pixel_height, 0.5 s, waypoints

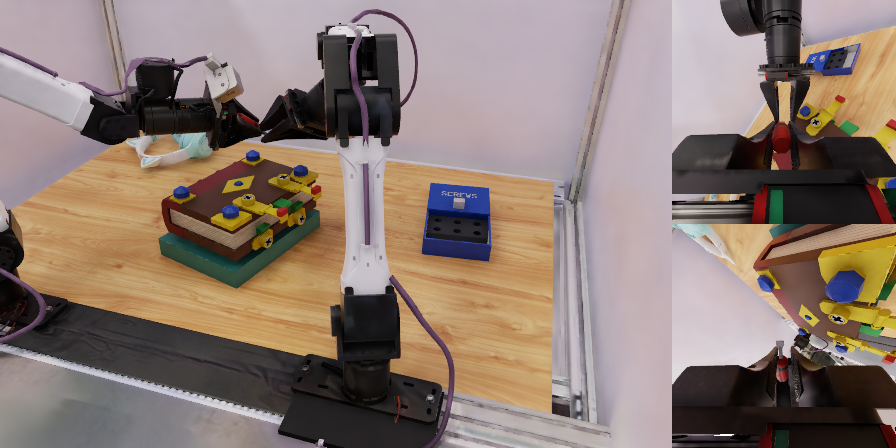R -124 412 997, -68 70 21, 31 53 -79, 20. L -144 387 978, 90 11 42, 30 56 -77, 21. Camera 623, 0 52 86, 100 0 0

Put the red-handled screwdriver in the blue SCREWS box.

R269130217505502497501 L255125236500500500479
